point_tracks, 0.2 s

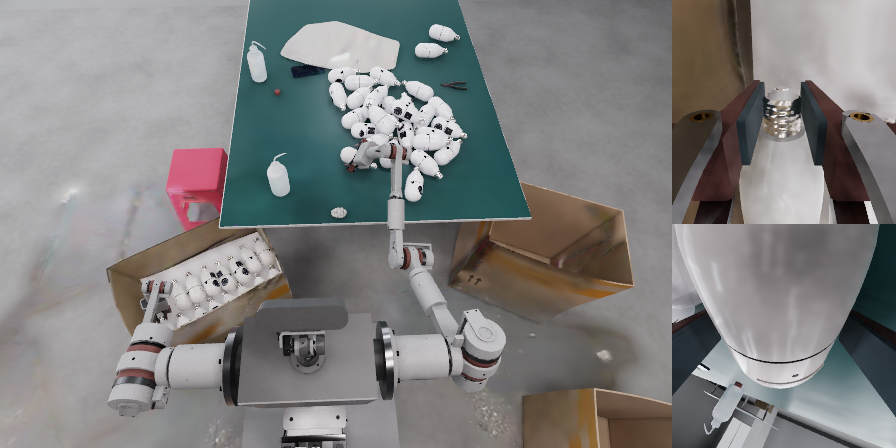R 62 -276 1467, -31 -12 94, -45 89 -3, 77. L -733 395 1515, -22 56 80, 84 -32 45, 25. Camera 1188, 0 -48 -88
0: (362.5, 154.6, 1.354)
1: (356.6, 145.7, 1.468)
2: (345.9, 166.9, 1.465)
10: (156.5, 307.3, 1.420)
11: (167.3, 315.8, 1.525)
12: (156.1, 320.4, 1.505)

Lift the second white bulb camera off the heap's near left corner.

0: (362.3, 154.6, 1.356)
1: (354.1, 150.2, 1.469)
2: (348.0, 162.4, 1.468)
10: (157.9, 308.0, 1.431)
11: (165.5, 317.7, 1.531)
12: (160.5, 319.8, 1.522)
